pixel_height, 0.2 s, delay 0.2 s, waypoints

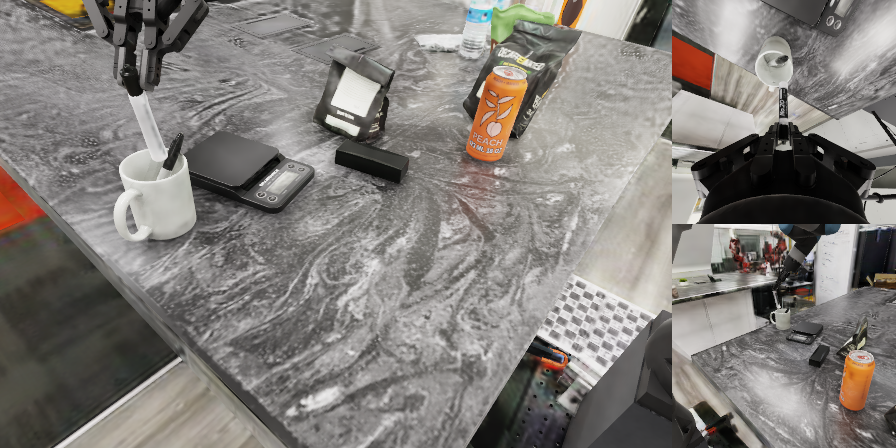R -194 187 450, -7 79 -61, 99 0 -11, 15. Camera 416, 4 65 76, 100 -6 0

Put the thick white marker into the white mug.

R144088208500500500485
